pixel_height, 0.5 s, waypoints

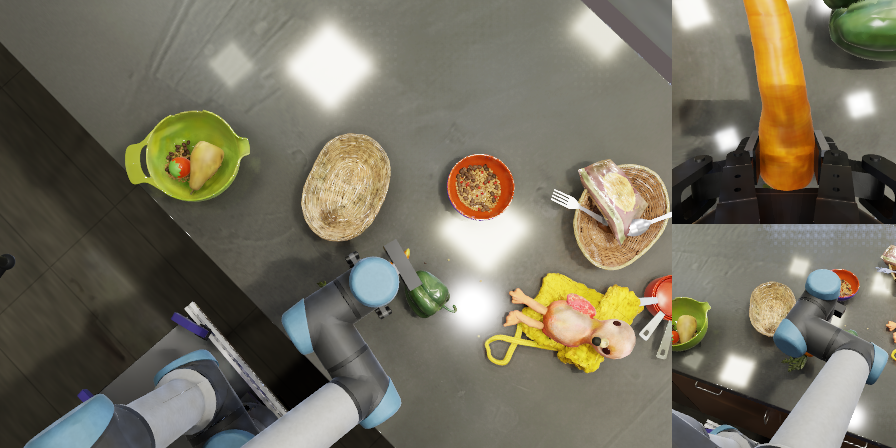R 60 1293 32, 0 100 0, 50 0 -87, 33. Camera 1367, 0 99 12, 100 0 0

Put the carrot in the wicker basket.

R367203102500435500467
